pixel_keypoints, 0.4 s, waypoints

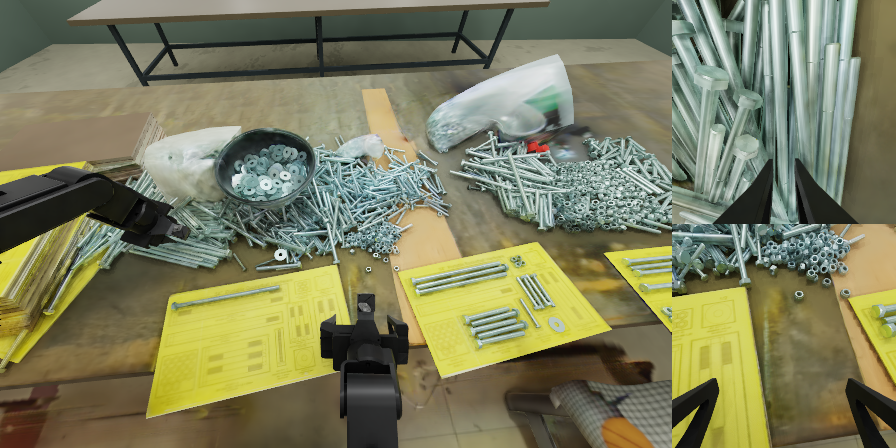R 50 186 489, 4 -22 97, 100 0 -4, 99. L -394 31 619, 8 40 91, -29 89 -36, 16. Camera 557, -1 -60 -80

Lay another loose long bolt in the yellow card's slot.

L309494542342531537348516532
